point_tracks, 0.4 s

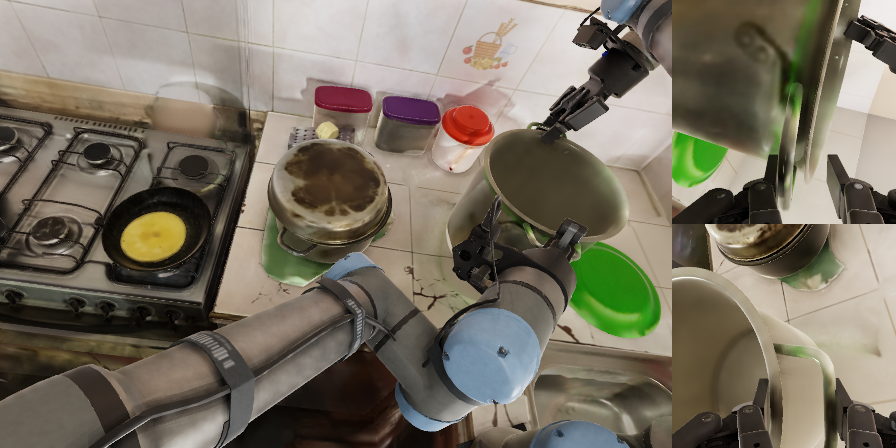R 391 -169 737, -61 63 47, 18 -46 87, 42. L 328 28 571, 63 -31 71, 21 -81 -55, 34. Camera 751, 13 -56 -81
0: (605.3, 82.2, 0.681)
1: (550.1, 138.3, 0.710)
2: (540.8, 129.5, 0.764)
10: (541.1, 277.0, 0.485)
11: (572.6, 228.1, 0.556)
12: (552.9, 257.4, 0.586)

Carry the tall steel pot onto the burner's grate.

0: (607.9, 69.7, 0.665)
1: (547.4, 124.3, 0.713)
2: (544.4, 121.5, 0.732)
10: (534.1, 262.6, 0.473)
11: (567.3, 215.7, 0.544)
12: (546.9, 246.4, 0.574)
